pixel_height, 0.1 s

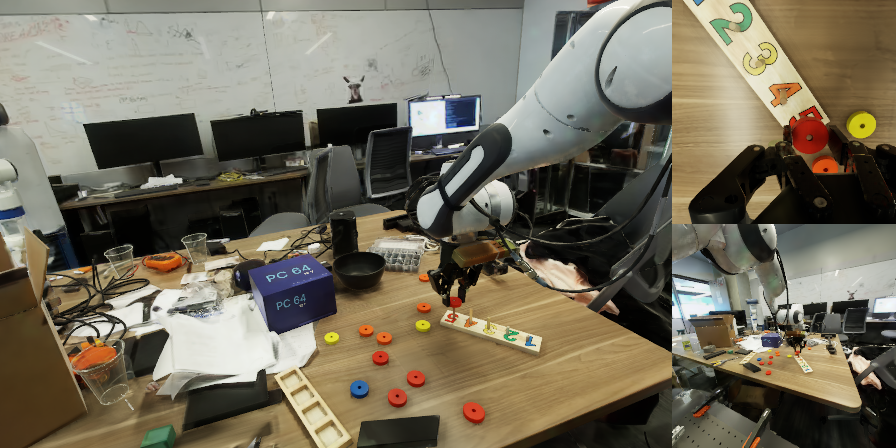R 250 469 703, 0 100 0, -96 0 -29, 36. Camera 538, -3 33 94, 100 9 0

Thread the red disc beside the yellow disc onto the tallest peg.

R454300066500500500464
